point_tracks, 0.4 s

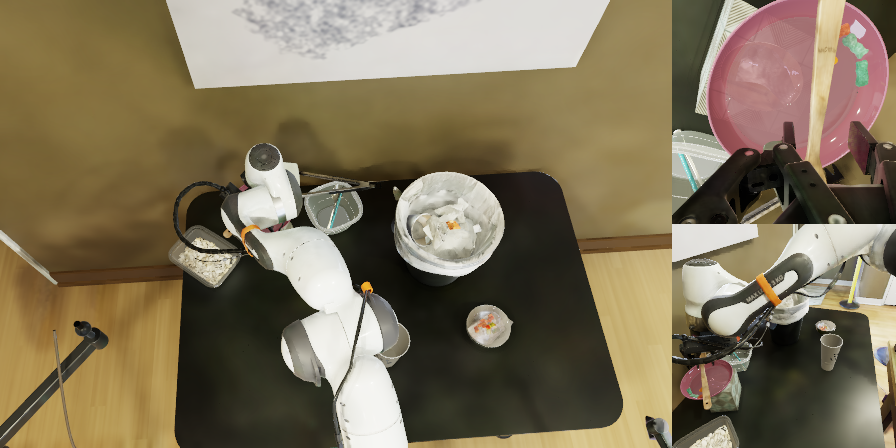R -202 -74 1593, -13 21 97, -76 -65 4, 45. Camera 1602, 0 -46 -89
0: (263.3, 185.3, 1.477)
1: (272.0, 204.9, 1.591)
2: (254.3, 189.9, 1.594)

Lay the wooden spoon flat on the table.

0: (262.6, 184.8, 1.500)
1: (272.1, 203.2, 1.616)
2: (254.9, 188.4, 1.619)
